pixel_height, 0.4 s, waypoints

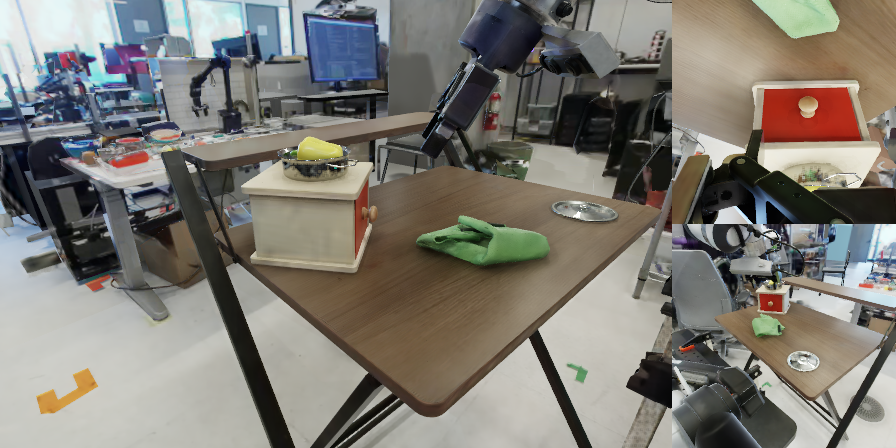R 112 99 471, -48 87 12, -22 1 -97, 88. Camera 248, -1 39 92, 100 4 0

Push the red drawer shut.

done
